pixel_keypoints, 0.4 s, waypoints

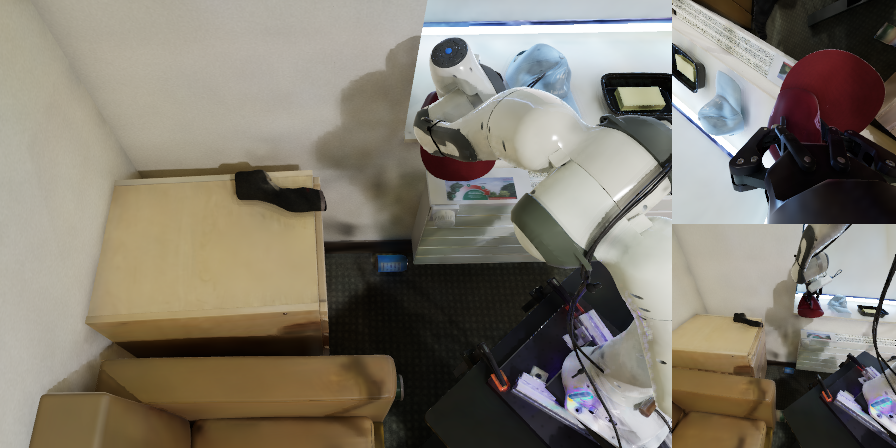R 323 -240 1279, 33 22 92, -82 55 16, 58. Camera 1196, 0 -46 -89

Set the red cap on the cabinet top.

R583402452592415466582434456
